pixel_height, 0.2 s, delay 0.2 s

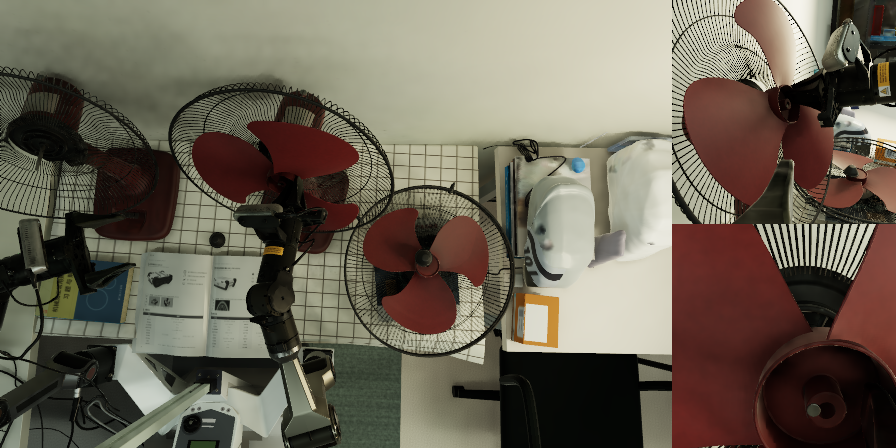R -77 765 192, 16 24 96, 92 -40 -5, 5. L -373 717 78, 96 1 28, 28 0 -96, 80. Camera 1213, 0 99 15, 100 0 0

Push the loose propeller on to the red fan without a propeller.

R294184450500498501495 L121242497500500500499
